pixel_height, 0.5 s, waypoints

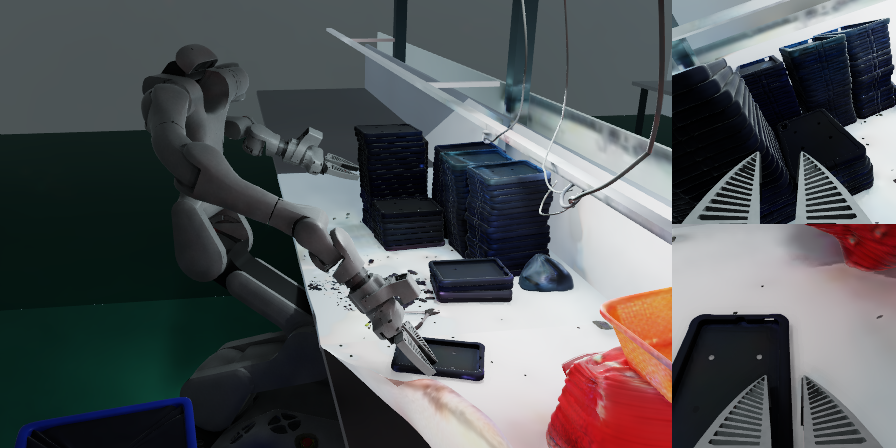R 205 814 1331, 63 76 -14, -21 0 -98, 35. L 59 618 2187, 92 36 13, 2 31 -95, 41. Camera 841, 0 34 94, 100 0 0

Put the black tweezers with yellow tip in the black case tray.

R418344061500482500488 L354172223500500500501
